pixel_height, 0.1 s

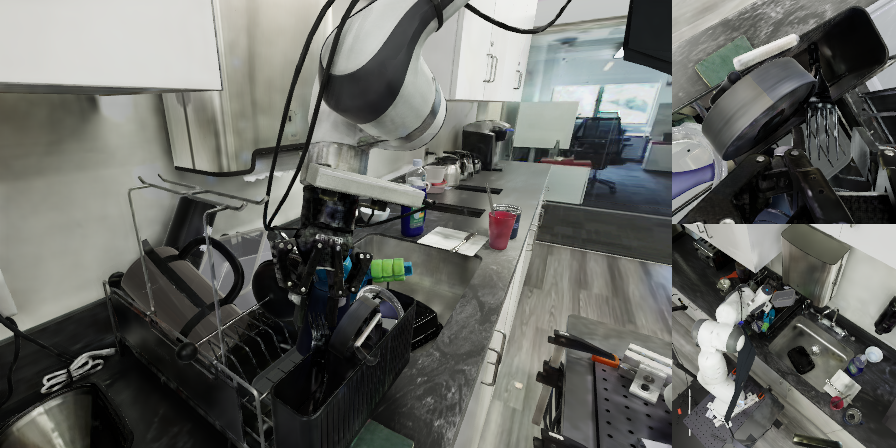R -30 253 355, -13 90 -43, -90 -28 -33, 40. Camera 437, 0 34 94, 100 1 0

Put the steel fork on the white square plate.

R318324176499498502499
